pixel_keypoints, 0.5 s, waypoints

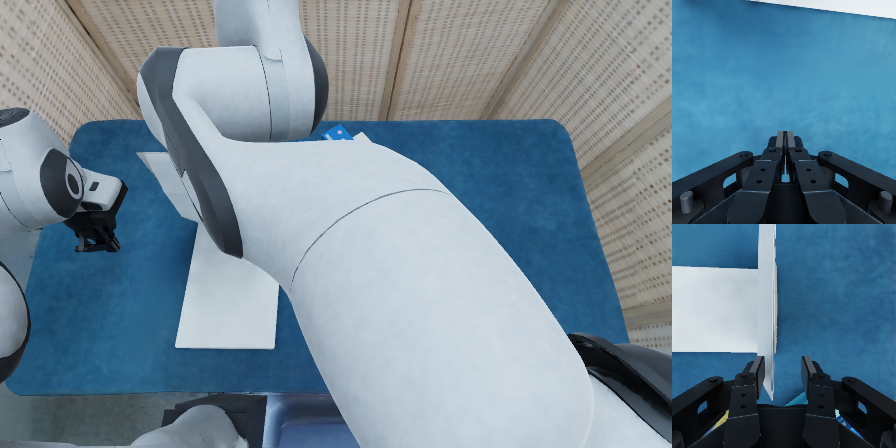R -147 -126 637, -22 36 91, 1 -93 37, 34. L -485 45 773, -3 60 80, -1 80 -60, 1. Camera 838, 2 -37 -93

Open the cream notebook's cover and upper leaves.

R419294582418377572422339570 L248480500276536502279527497
